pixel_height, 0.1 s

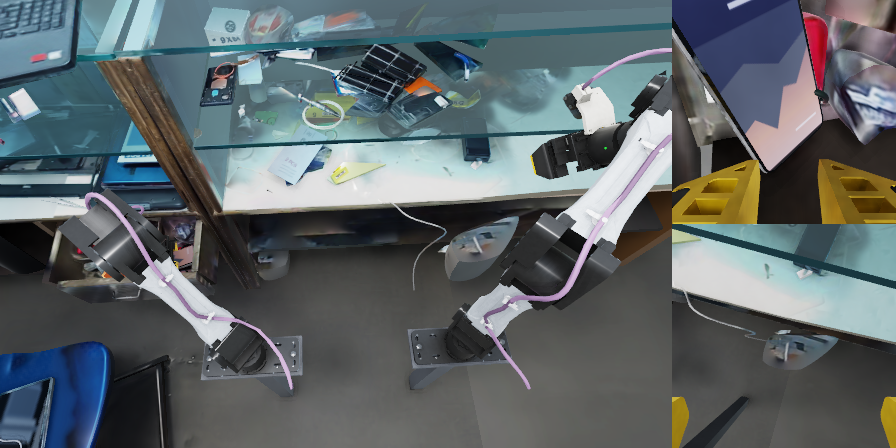R 396 558 451, -18 84 51, 95 0 32, 93. L -452 946 435, 6 90 42, -8 -42 91, 26. Camera 1261, -2 87 49, 100 2 0

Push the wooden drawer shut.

R563154703500500500500 L151256366494477502501
